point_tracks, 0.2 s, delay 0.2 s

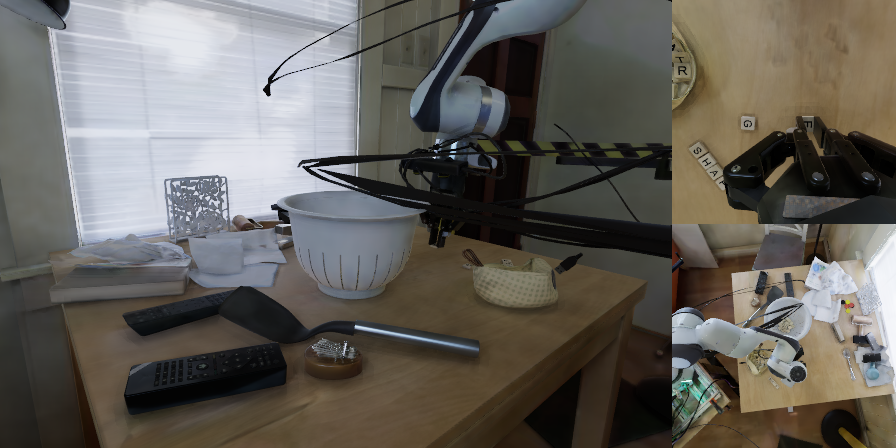R 225 37 878, -15 98 14, -69 -20 70, 17. Camera 275, 1 -97 -23
0: (447.0, 187.3, 0.861)
1: (444.4, 242.7, 0.865)
2: (430.0, 238.9, 0.891)

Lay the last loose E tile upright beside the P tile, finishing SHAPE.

0: (477.1, 181.0, 0.866)
1: (475.1, 235.7, 0.870)
2: (465.8, 234.4, 0.880)
